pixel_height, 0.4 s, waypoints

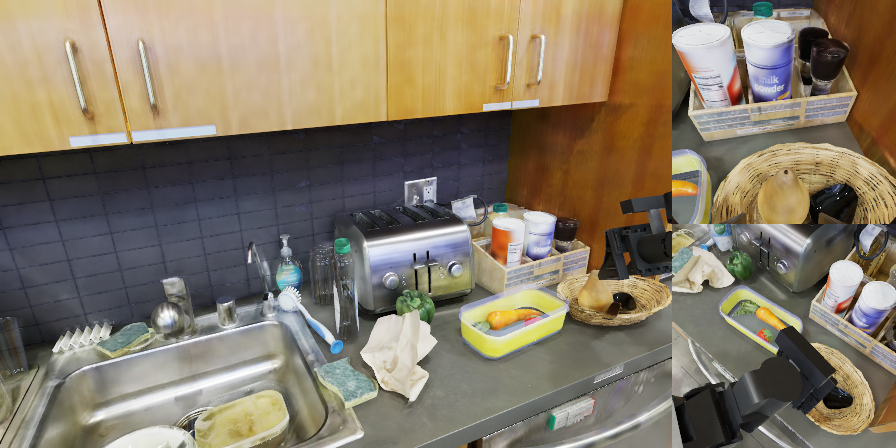R 574 407 745, -17 48 86, 98 0 19, 63. Camera 532, -2 33 94, 100 6 0

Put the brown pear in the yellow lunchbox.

R616281110498499501499
